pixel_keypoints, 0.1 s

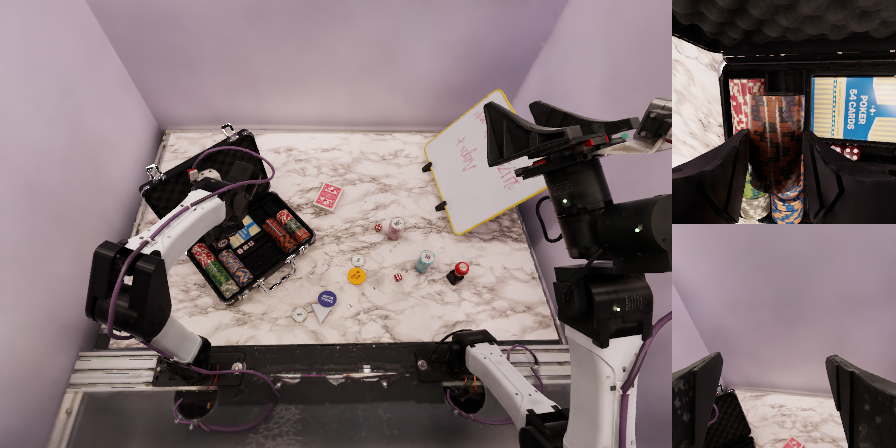R 236 -147 453, -26 -96 7, 88 -21 43, 83. L -302 22 889, -56 11 82, 73 -40 55, 40. Camera 889, 2 -51 -86

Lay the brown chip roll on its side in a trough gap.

R711463499 L391504506386501502368513510
